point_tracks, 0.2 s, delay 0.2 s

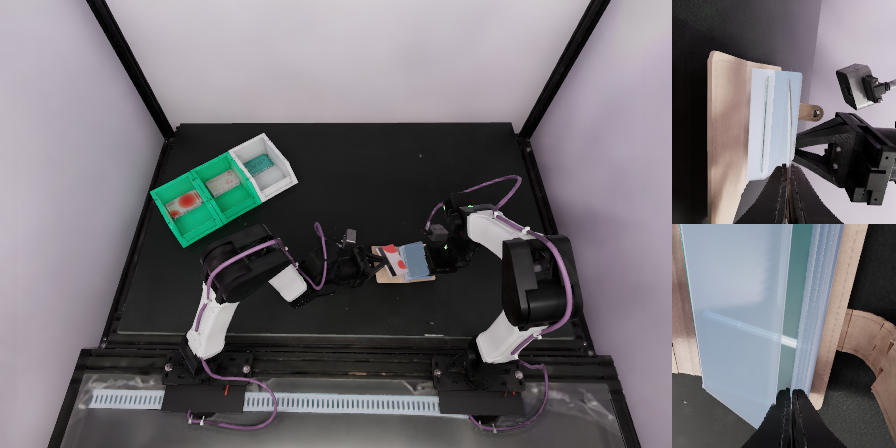R 242 120 1004, -26 54 80, 94 -3 33, 0. L 117 95 993, 91 -15 38, 23 -58 -78, 0. Camera 956, -2 -51 -86
0: (455.3, 248.4, 0.908)
1: (427.9, 271.7, 1.001)
2: (434.7, 271.2, 1.007)
10: (339.1, 271.3, 0.947)
11: (383.9, 259.8, 0.985)
12: (381.3, 263.9, 1.001)

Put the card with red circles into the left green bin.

0: (459.5, 247.4, 0.912)
1: (428.5, 270.3, 1.001)
2: (435.2, 270.7, 1.008)
10: (316.9, 252.8, 0.904)
11: (363.3, 246.0, 0.953)
12: (359.9, 250.4, 0.968)
